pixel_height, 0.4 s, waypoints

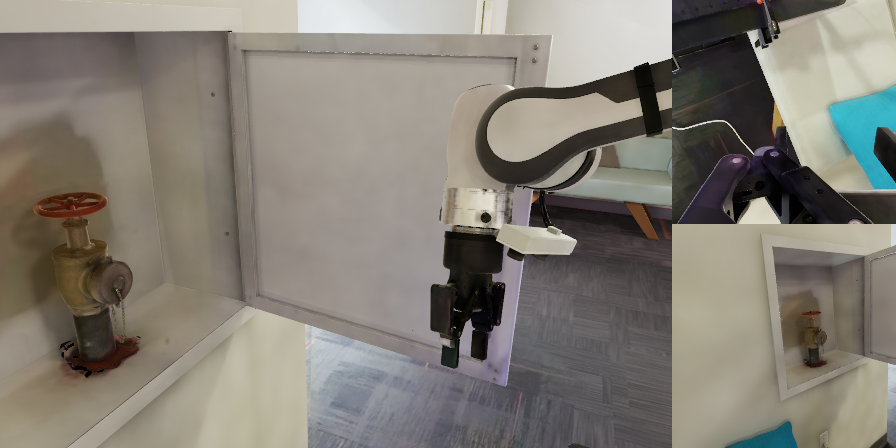R 168 403 585, -7 94 -33, -71 -28 -65, 66. Camera 706, 0 35 94, 100 0 0

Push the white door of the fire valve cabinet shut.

R511305349499528531440
